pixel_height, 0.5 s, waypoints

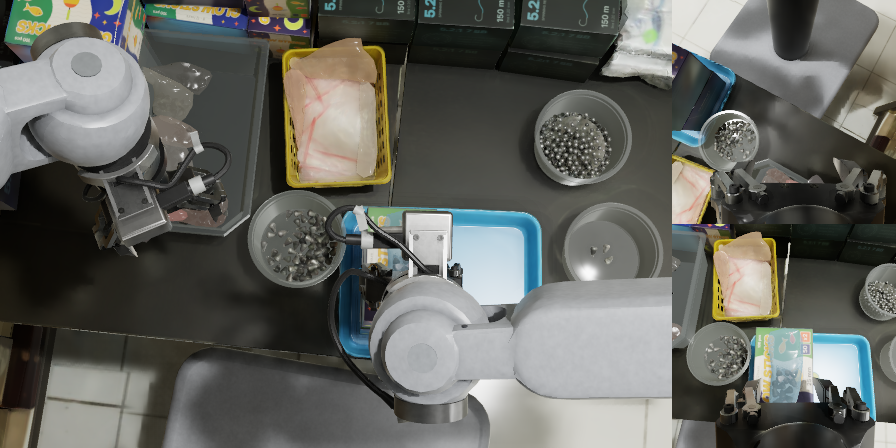R 75 1052 149, 1 95 32, 100 -1 0, 57. L -169 1029 180, 8 98 -19, -92 0 -39, 87. Camera 1268, 0 98 18, 100 0 0

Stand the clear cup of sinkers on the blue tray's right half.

R496262234501509505501 L175236238500500500501
